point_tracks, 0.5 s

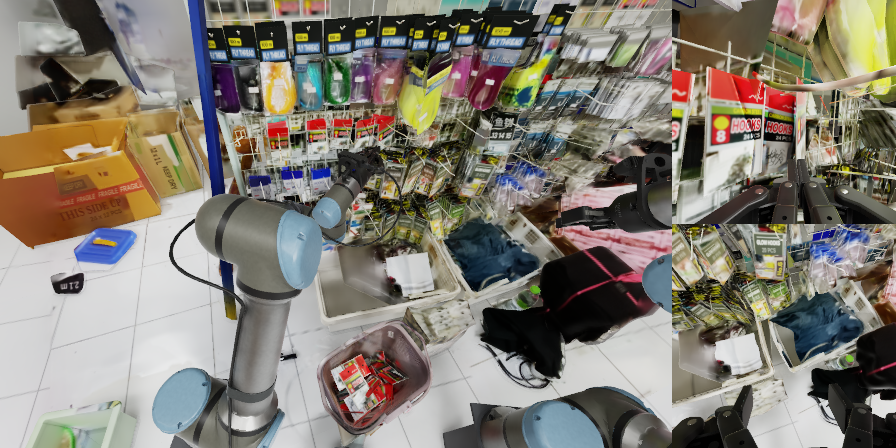R 541 1 623, -1 18 98, 100 8 0, 72. L 132 -238 891, 53 -71 46, 84 36 -40, 3. Camera 1274, 2 -66 -75
0: (632.4, 213.1, 0.504)
1: (555.2, 222.9, 0.623)
2: (595.8, 226.3, 0.622)
10: (358.5, 173.6, 0.835)
11: (380.1, 151.3, 0.886)
12: (373.6, 149.5, 0.896)

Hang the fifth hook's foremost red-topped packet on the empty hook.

0: (632.3, 213.7, 0.501)
1: (552.7, 220.6, 0.618)
2: (592.0, 223.1, 0.622)
10: (359.0, 174.7, 0.810)
11: (383.4, 153.4, 0.860)
12: (377.9, 152.1, 0.870)
